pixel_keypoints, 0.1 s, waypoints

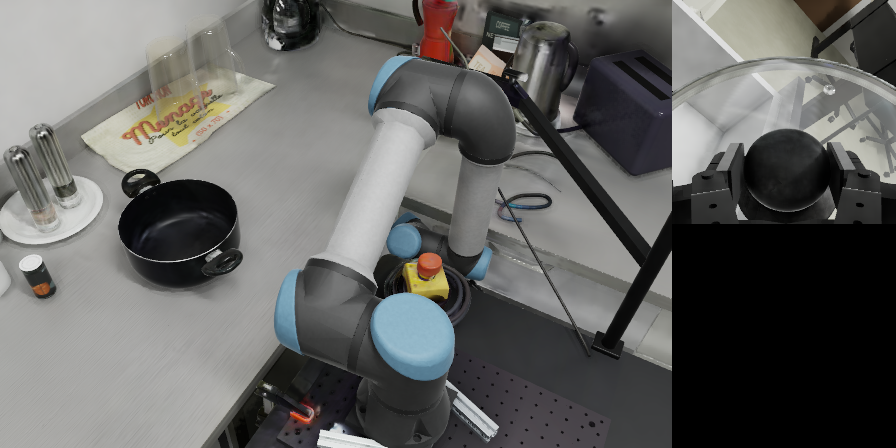R 361 200 1386, 70 68 -20, -23 -5 -97, 43. Camera 981, 0 -71 -71

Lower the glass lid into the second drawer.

R617583521656633513656636542
